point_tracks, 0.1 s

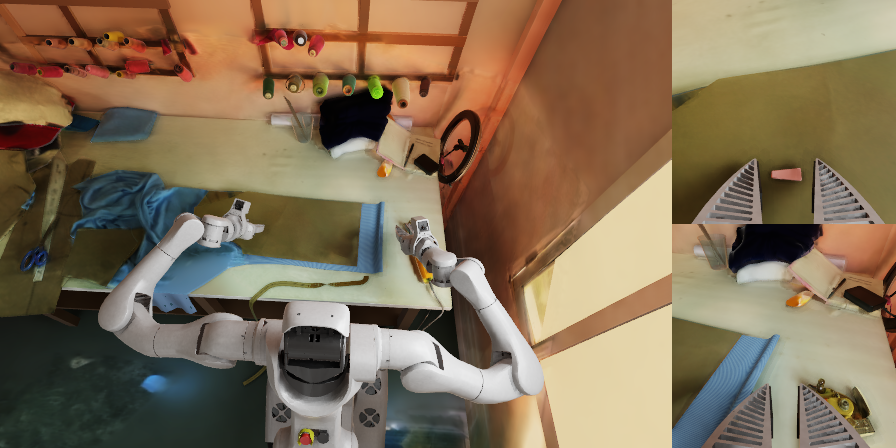R 239 14 1299, -16 -32 93, 98 -18 11, 27. L -308 3 1369, 14 -4 99, 95 30 -12, 55. Camera 1220, 0 -52 -85
0: (414.8, 239.9, 1.187)
1: (396.3, 229.1, 1.296)
2: (408.8, 226.8, 1.301)
10: (241.9, 226.4, 1.250)
11: (263.6, 227.7, 1.364)
12: (245.5, 221.8, 1.373)

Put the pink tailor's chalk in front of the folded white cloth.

0: (414.9, 239.9, 1.187)
1: (396.2, 229.1, 1.296)
2: (409.0, 226.8, 1.301)
10: (242.1, 226.6, 1.254)
11: (263.8, 227.8, 1.368)
12: (245.6, 221.8, 1.377)
